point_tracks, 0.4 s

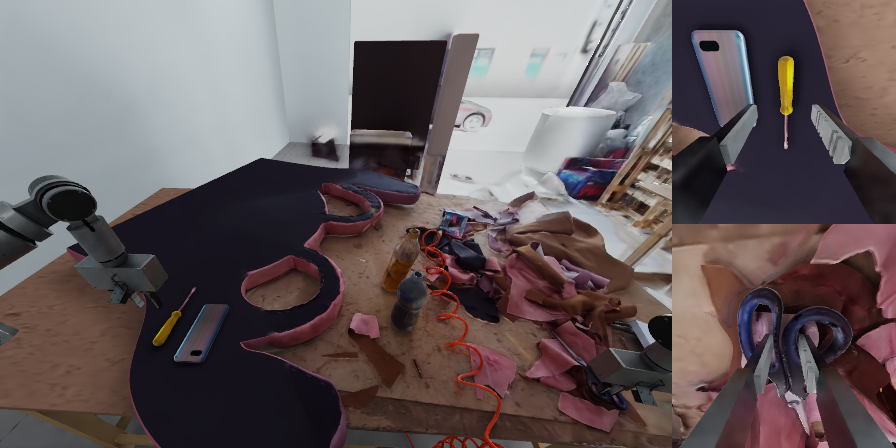R 694 425 586, 0 81 58, -98 -10 14, 21. L -474 200 578, 0 81 58, -100 -3 4, 44. Base. Camera 716, 0 -82 -58
0: (643.6, 369.4, 0.516)
1: (615.7, 391.6, 0.583)
2: (597.6, 388.3, 0.589)
10: (122.8, 270.1, 0.509)
11: (136.6, 302.5, 0.580)
12: (161.0, 303.6, 0.577)
base: (0.000, 0.000, 0.000)

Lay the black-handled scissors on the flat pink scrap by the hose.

0: (650.2, 362.4, 0.499)
1: (616.6, 385.6, 0.567)
2: (607.4, 384.2, 0.570)
10: (122.8, 270.2, 0.508)
11: (136.6, 302.6, 0.580)
12: (161.0, 303.6, 0.577)
